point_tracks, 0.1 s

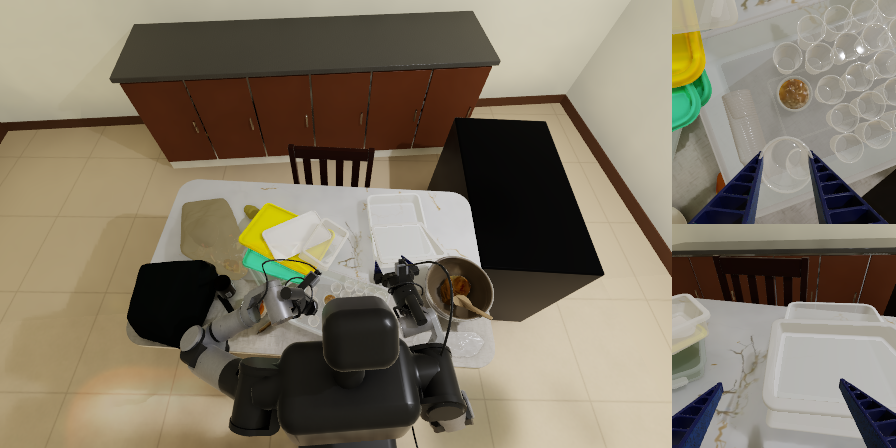R 206 138 1270, -23 -68 70, 97 -18 14, 103. L -88 286 1216, 34 18 92, 77 50 -39, 41. Camera 1330, 0 -52 -85
0: (400.9, 285.0, 1.186)
1: (374.2, 263.1, 1.261)
2: (404.7, 256.7, 1.278)
10: (297.5, 302.9, 1.106)
11: (318.3, 306.7, 1.204)
12: (306.0, 296.9, 1.228)

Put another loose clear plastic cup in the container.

10: (307.0, 303.1, 1.096)
11: (326.8, 309.3, 1.192)
12: (317.3, 297.3, 1.216)
